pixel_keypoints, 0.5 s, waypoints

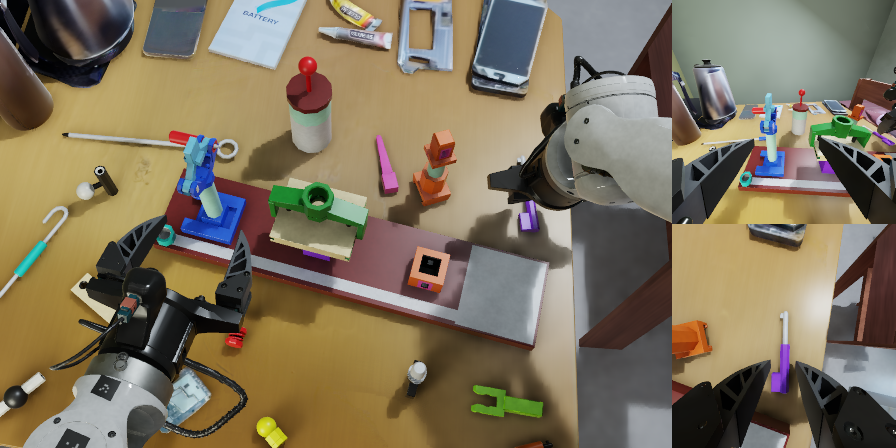R 246 -30 891, -1 15 99, 100 -4 2, 31. L -139 11 729, 23 -74 63, 97 20 -11, 90. Camera 834, 0 -41 -91

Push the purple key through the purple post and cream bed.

R725438523676469520712468520
